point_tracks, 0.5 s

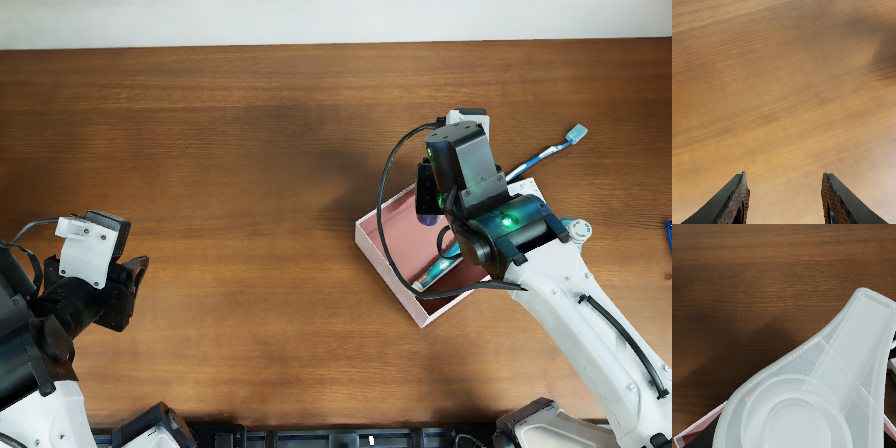R 152 -75 776, 0 -38 93, 100 0 0, 43. L -262 46 707, 24 -40 89, 95 28 -13, 35. Camera 920, -1 -37 -93
0: (463.4, 199.1, 0.665)
1: (422.6, 170.2, 0.776)
2: (467.9, 170.1, 0.776)
10: (66.0, 311.1, 0.600)
11: (148.7, 266.6, 0.703)
12: (109.6, 254.0, 0.710)

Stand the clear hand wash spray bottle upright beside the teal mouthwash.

0: (471.6, 199.7, 0.665)
1: (435.3, 170.3, 0.777)
2: (471.2, 170.4, 0.776)
10: (66.0, 311.1, 0.600)
11: (149.1, 266.7, 0.703)
12: (109.5, 253.9, 0.710)
